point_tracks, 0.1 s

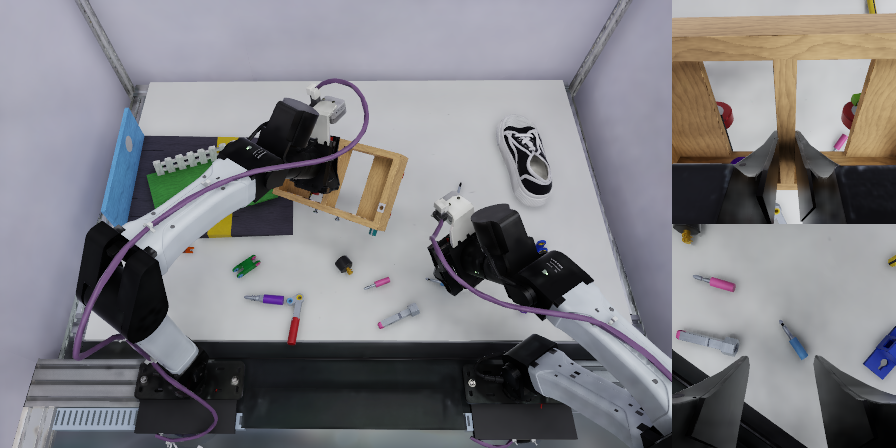R 207 73 896, -40 -12 91, 79 -54 28, 55. L -7 -83 923, 53 -11 84, 82 30 -48, 12. Camera 955, -2 -48 -88
0: (494.8, 278.5, 0.787)
1: (434.0, 275.5, 0.886)
2: (463.8, 252.4, 0.907)
10: (293.7, 182.7, 0.822)
11: (339.2, 182.3, 0.915)
12: (325.3, 178.0, 0.931)

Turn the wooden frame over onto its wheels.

0: (493.7, 276.5, 0.787)
1: (432.0, 272.4, 0.883)
2: (462.0, 248.9, 0.905)
10: (305.8, 173.6, 0.827)
11: (340.9, 180.0, 0.932)
12: (331.6, 178.5, 0.940)
